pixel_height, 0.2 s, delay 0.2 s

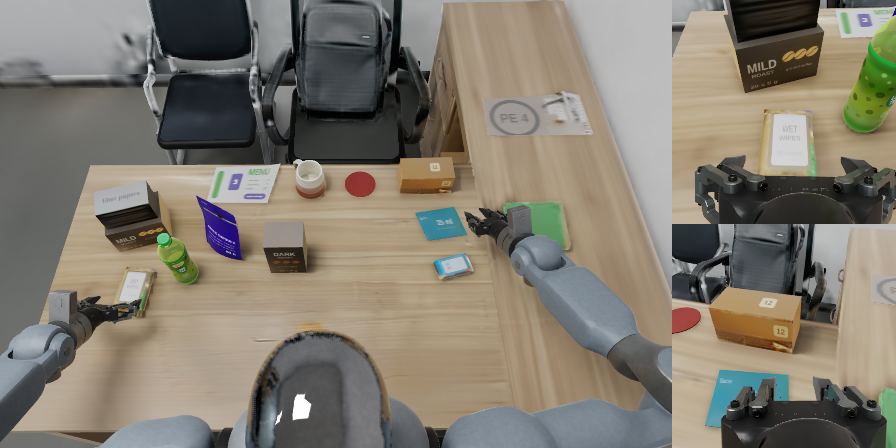R 354 1104 670, -21 61 76, 96 0 27, 40. L -544 1116 435, 5 77 64, 100 0 -8, 103. Camera 1197, -1 87 50, 100 1 0

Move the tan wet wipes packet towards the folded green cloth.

R474212093500500500501 L130294041500500500501
